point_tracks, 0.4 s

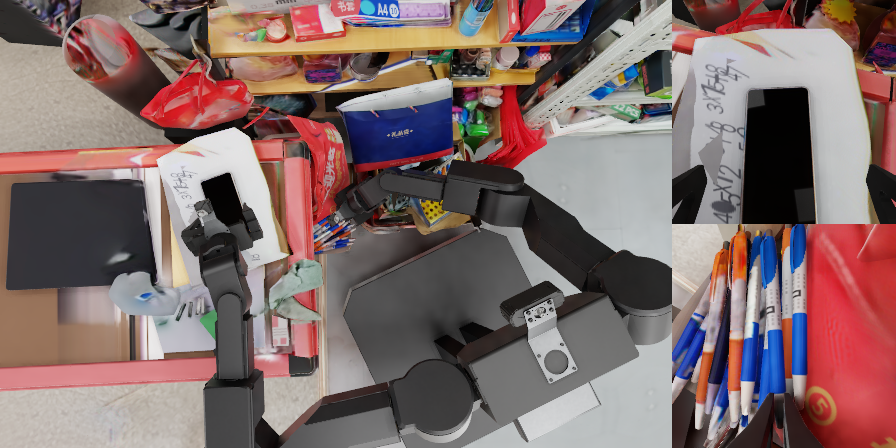R 10 -24 1385, -48 32 82, -57 -82 -1, 6. L -234 -17 1034, -19 -61 77, 95 -31 -1, 99. Camera 1654, 0 -8 -100
0: (362.4, 199.6, 1.287)
1: (342.4, 219.1, 1.385)
2: (337.0, 211.4, 1.385)
10: (223.5, 253.6, 0.941)
11: (249.9, 206.7, 1.033)
12: (195.2, 224.7, 1.034)

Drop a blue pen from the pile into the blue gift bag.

0: (363.9, 198.7, 1.269)
1: (343.0, 217.8, 1.367)
2: (338.6, 211.4, 1.367)
10: (223.5, 253.8, 0.941)
11: (250.1, 206.7, 1.033)
12: (194.9, 224.7, 1.034)
